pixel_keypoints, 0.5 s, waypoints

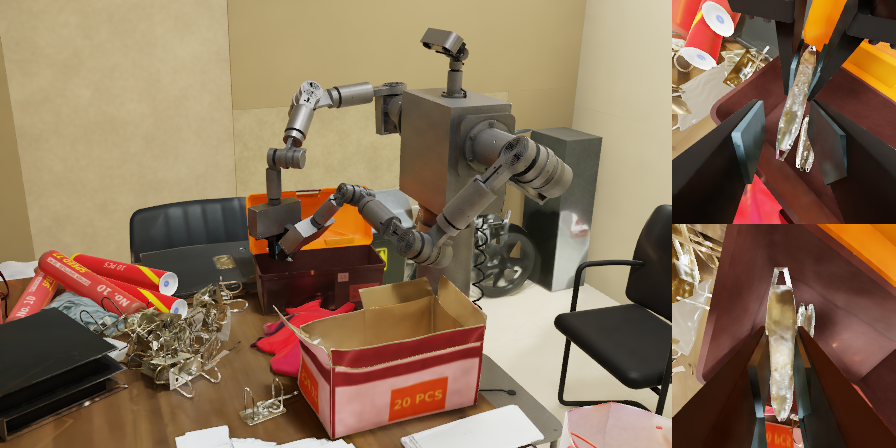R -171 83 2040, 0 94 34, 76 -22 61, 14. L -138 82 1997, -56 57 59, 53 -29 79, 33. Camera 934, 0 -94 -34

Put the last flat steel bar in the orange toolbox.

R440488502439549504444545500 L477496441463536444449547439
